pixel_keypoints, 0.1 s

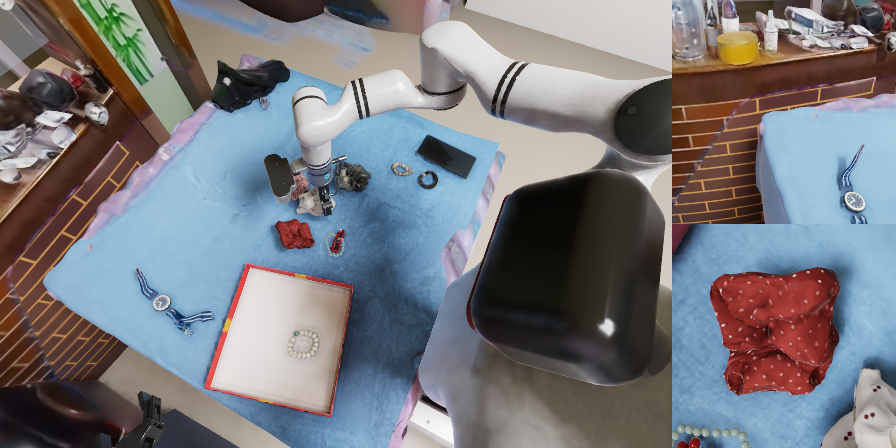R -31 -53 792, 3 38 92, -34 -86 37, 44. L -303 285 447, -62 -27 74, 66 -69 29, 64. Camera 756, 0 -40 -92

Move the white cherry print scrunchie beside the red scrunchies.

R484436510491485511484458507
